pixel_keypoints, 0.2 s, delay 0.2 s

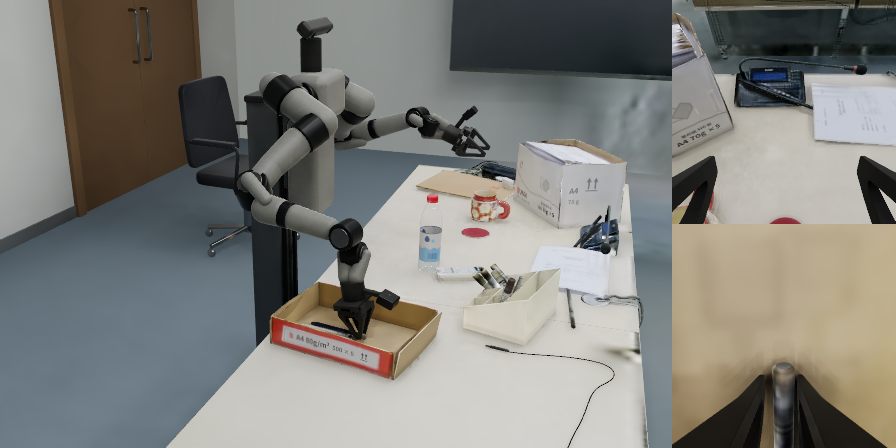R 57 258 1747, 15 95 27, -48 31 -82, 21. L 465 -232 2319, 87 46 -16, -33 32 -89, 89. Base. Camera 858, 0 -94 -34

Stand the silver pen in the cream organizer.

R515592500526658498519666502 L613365500644396500649384500 B500500500
